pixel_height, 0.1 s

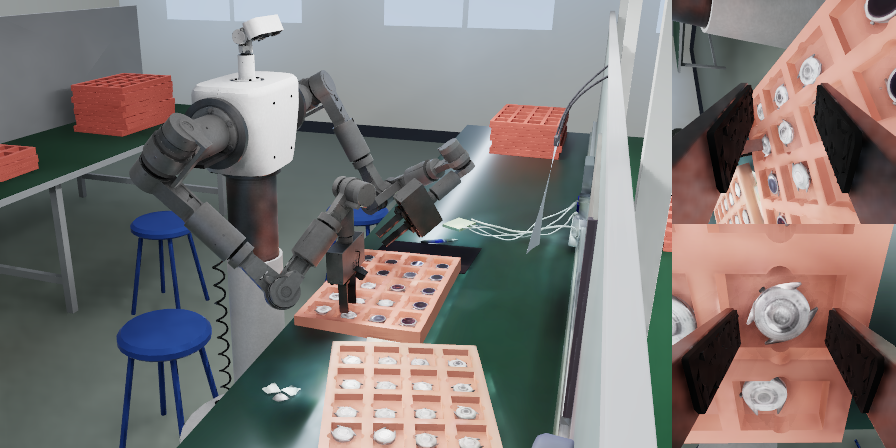R 31 830 1670, 4 100 -2, -35 0 -94, 50. L 139 739 1913, -76 57 -30, 45 80 39, 34. Camera 888, 0 34 94, 100 0 0

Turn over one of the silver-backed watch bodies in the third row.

R348303060500500500501 L384237149500500500501
